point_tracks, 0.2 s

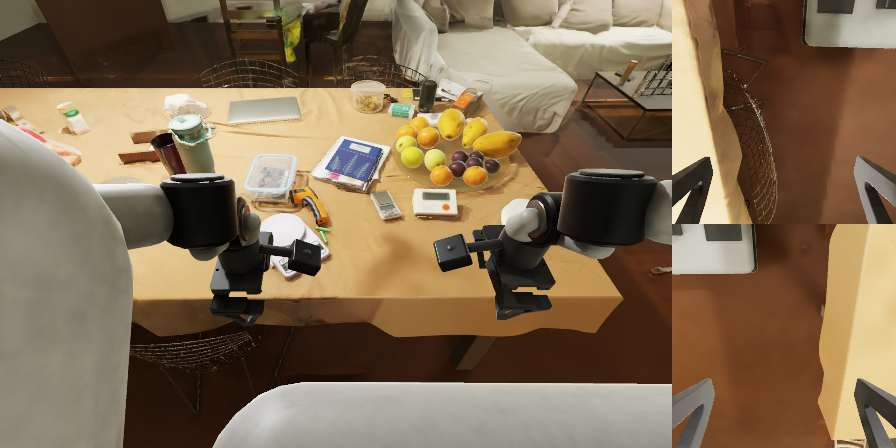R 247 100 518, 2 68 73, 1 -73 68, 89. L -132 111 521, -2 71 71, 3 71 -71, 89. Base. Camera 704, 0 -70 -71
0: (525.5, 238.3, 0.430)
1: (506.3, 320.5, 0.481)
2: (484.2, 259.9, 0.555)
10: (237.4, 243.4, 0.437)
11: (246.2, 326.6, 0.482)
12: (256.9, 266.6, 0.560)
base: (0.000, 0.000, 0.000)

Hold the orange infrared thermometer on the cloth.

10: (237.4, 243.4, 0.436)
11: (246.2, 326.6, 0.482)
12: (257.0, 266.6, 0.560)
base: (0.010, -0.001, 0.000)
